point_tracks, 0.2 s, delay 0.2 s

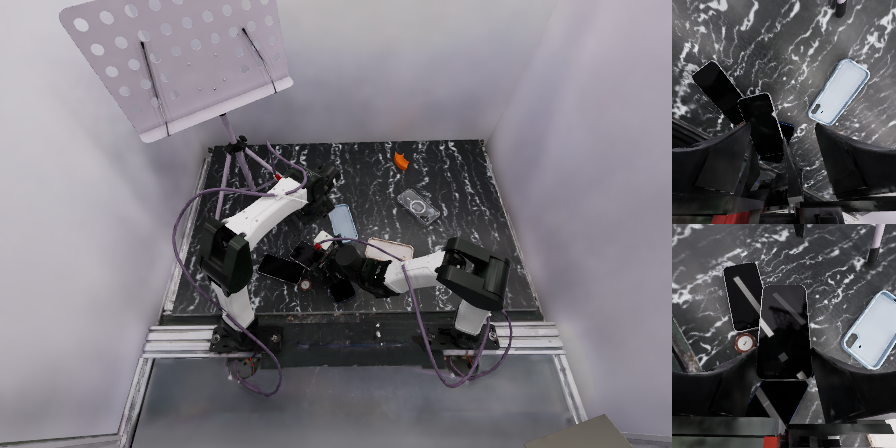R -41 119 964, -70 -21 68, 57 -73 37, 71. L -81 -4 948, -23 19 95, 76 -57 30, 85. Camera 960, -2 -51 -86
0: (351.7, 275.6, 0.883)
1: (313.6, 274.9, 0.947)
2: (331.3, 251.6, 0.981)
10: (316.0, 213.6, 0.833)
11: (322.6, 212.7, 0.964)
12: (294.9, 232.8, 0.932)

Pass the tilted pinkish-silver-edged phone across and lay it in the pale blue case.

0: (353.4, 271.5, 0.863)
1: (316.7, 260.5, 0.930)
2: (335.0, 244.1, 0.956)
10: (316.0, 214.5, 0.829)
11: (321.8, 214.3, 0.959)
12: (294.1, 234.3, 0.925)
